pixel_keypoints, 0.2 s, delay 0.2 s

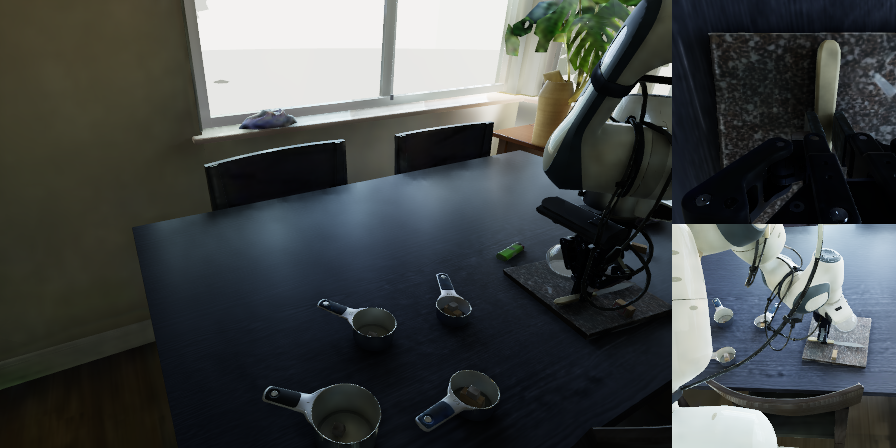R 446 124 758, -4 90 44, -33 -43 84, 13. Camera 483, 0 -89 -45

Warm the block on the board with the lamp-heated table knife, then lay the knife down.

R765515501755614491734592509
